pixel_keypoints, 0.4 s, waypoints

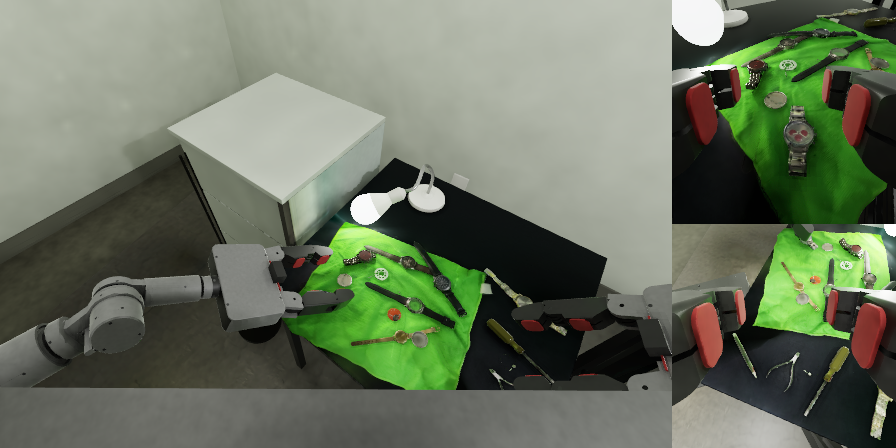R 328 221 552, -69 28 67, 32 -71 63, 106. L -3 128 792, 80 3 60, 37 76 -53, 106. Base. Camera 760, -1 -64 -77

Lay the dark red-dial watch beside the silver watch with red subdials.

R776689500690745503687644497 L490554548539562564509514550
